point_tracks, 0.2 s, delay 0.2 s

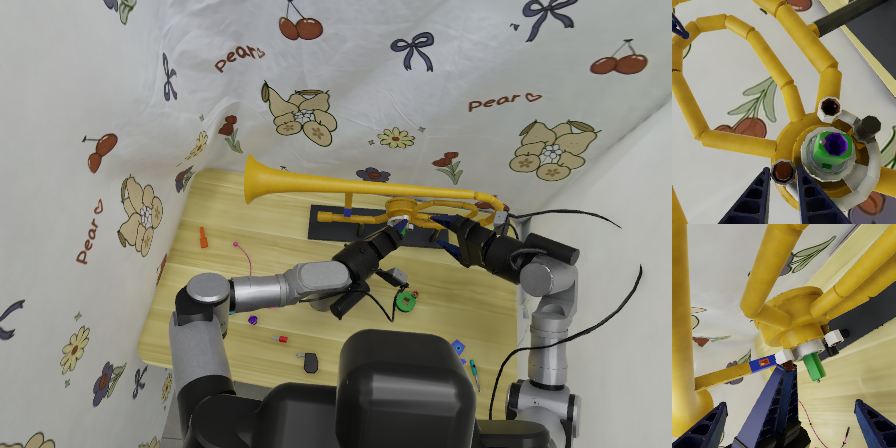R 242 15 1137, -59 -36 72, 33 71 63, 80. L 167 -1 1191, 68 -44 59, -50 31 81, 19. Camera 1292, 1 -41 -91
0: (478.2, 250.5, 1.050)
1: (433.5, 215.2, 1.105)
2: (441.8, 244.4, 1.168)
10: (372.5, 246.1, 1.120)
11: (398.2, 226.1, 1.207)
12: (407.9, 221.3, 1.175)

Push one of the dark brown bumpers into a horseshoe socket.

0: (478.1, 250.6, 1.050)
1: (433.4, 215.3, 1.106)
2: (441.7, 244.4, 1.168)
10: (372.2, 248.1, 1.118)
11: (397.9, 227.8, 1.204)
12: (407.7, 223.0, 1.172)
